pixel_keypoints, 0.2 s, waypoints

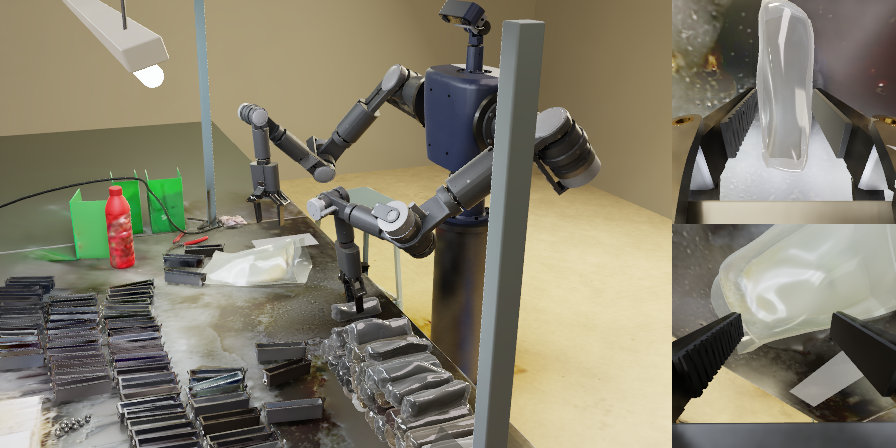R -202 -2 2295, 7 93 35, -86 -11 49, 74. L 53 224 2076, 13 88 46, 43 37 -82, 49. Camera 956, 0 -94 -34

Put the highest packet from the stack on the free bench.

R431444500448501500423496500 L514566500526631497512610503
